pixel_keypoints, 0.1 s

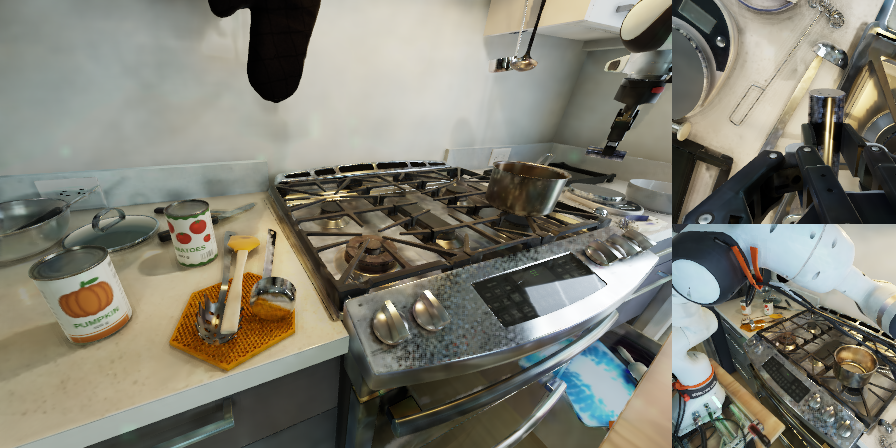R 711 -194 698, 6 83 55, -72 41 -55, 24. Camera 324, 4 -89 -46

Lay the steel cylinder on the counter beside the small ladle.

R802324537777395520775398540
